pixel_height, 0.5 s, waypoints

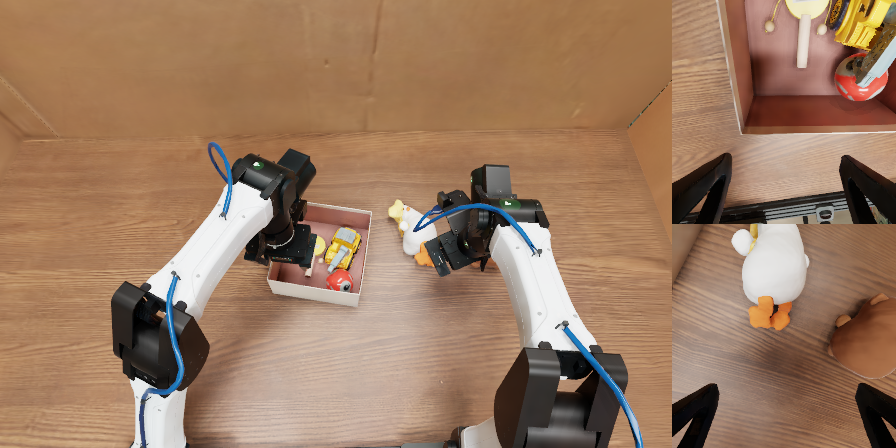R 233 756 317, -3 98 21, 91 -6 40, 92. L -93 749 289, 4 99 -13, 99 -6 -15, 72. Camera 903, 0 90 44, 100 0 0

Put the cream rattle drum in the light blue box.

R457251147 L261270176501500500521
